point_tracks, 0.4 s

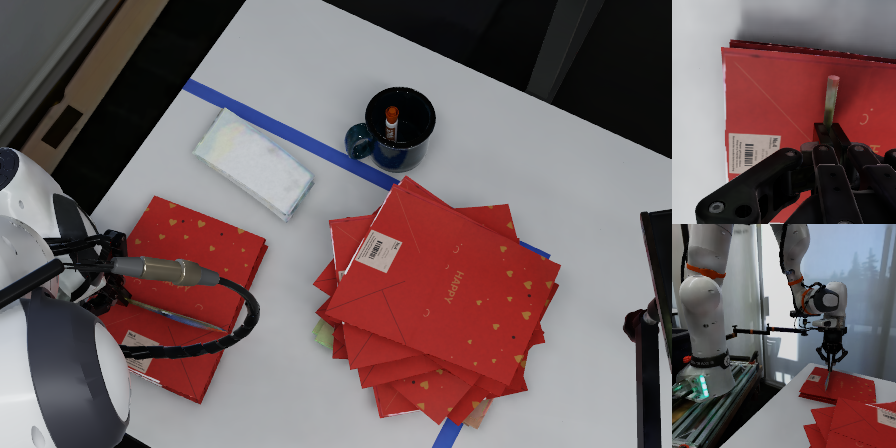R -297 99 1254, 19 45 87, 33 -87 37, 7. Camera 1251, 0 -40 -91
0: (82.1, 260.3, 1.149)
1: (115.7, 305.1, 1.249)
2: (123.9, 287.4, 1.259)

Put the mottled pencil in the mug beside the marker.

0: (81.1, 261.7, 1.135)
1: (116.3, 305.9, 1.235)
2: (122.5, 292.7, 1.243)
